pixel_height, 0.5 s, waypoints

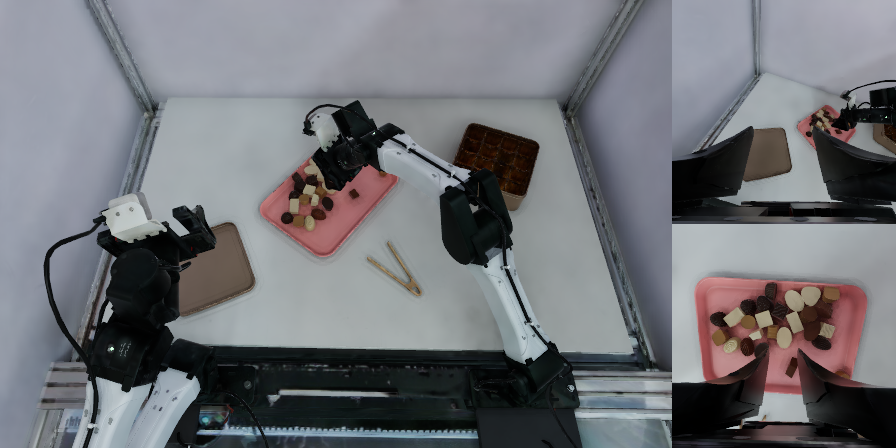R -18 878 647, -53 77 36, 57 1 82, 39. L -283 649 396, -20 7 98, 95 -21 21, 90. Camera 946, -1 86 51, 100 1 0

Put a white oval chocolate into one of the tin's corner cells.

R334187026499500499501 L171218296500500500500
